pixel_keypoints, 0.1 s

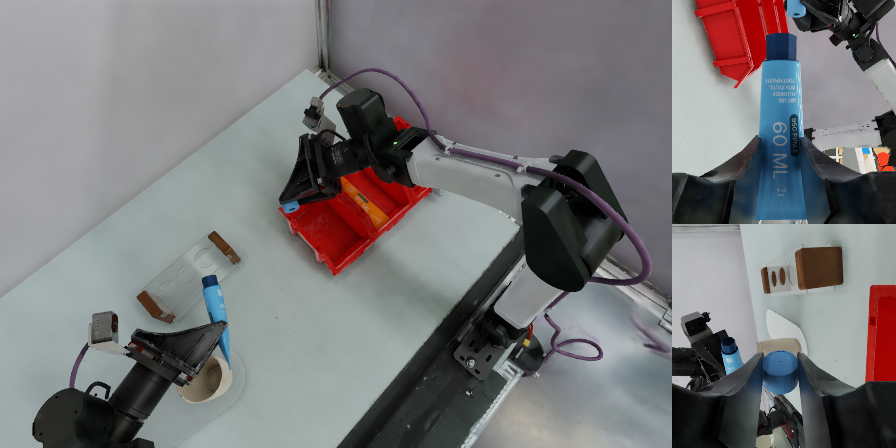R -83 -49 658, -90 26 33, 38 15 91, 28. L -185 160 558, 44 -74 51, 29 -42 -86, 29. Camera 764, -1 -40 -91

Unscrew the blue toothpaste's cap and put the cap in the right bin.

R532409486472446528478447488 L309794460368674507366677460
